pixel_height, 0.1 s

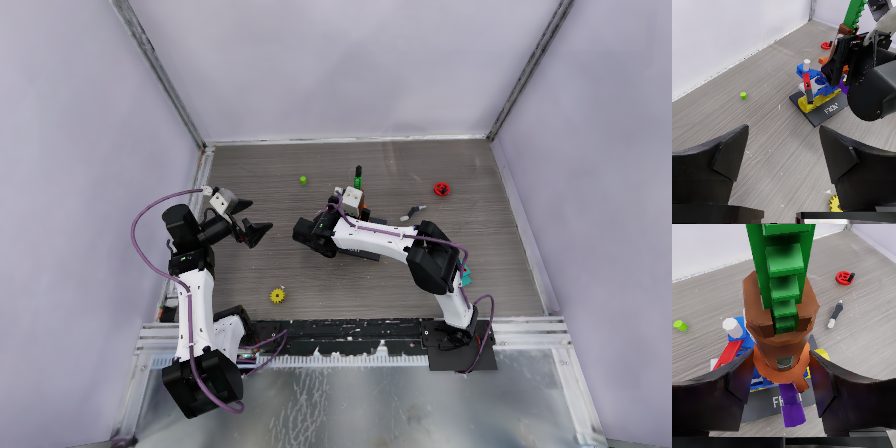R 33 794 481, 43 25 87, 90 -2 -44, 64. L -228 708 429, 73 14 67, 67 1 -74, 89. Camera 956, -3 87 49, 100 3 0

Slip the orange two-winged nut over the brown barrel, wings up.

R355212161500500501515 L258213248500500500501
